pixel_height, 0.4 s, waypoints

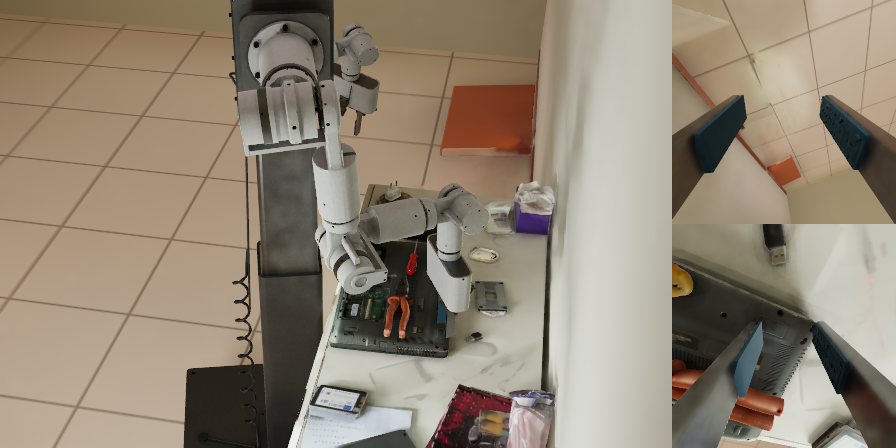R 233 1389 1593, 2 100 -4, 25 -4 -97, 41. L 29 1347 2371, -5 97 24, -86 -16 48, 59. Base. Camera 1453, 0 58 82, 100 0 0

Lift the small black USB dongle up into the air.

R478319053505476502498 L347125106500500500501 B500500500
